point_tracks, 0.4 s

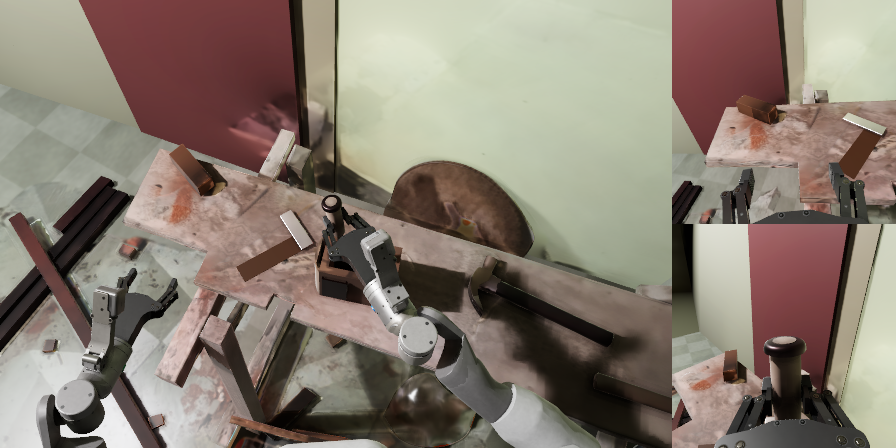R -1 -10 1008, -50 -76 41, 86 -47 17, 26. L -337 102 1061, 23 -72 66, 97 22 -9, 72. Camera 1171, 1 -47 -88
0: (371.7, 273.0, 0.959)
1: (324.4, 224.3, 1.004)
2: (346.9, 212.0, 1.012)
10: (122.0, 334.5, 0.982)
11: (176.6, 285.4, 1.056)
12: (129.4, 273.7, 1.065)

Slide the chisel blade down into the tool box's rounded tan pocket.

0: (353.1, 277.0, 0.997)
1: (315.5, 222.7, 1.033)
2: (325.4, 217.8, 1.036)
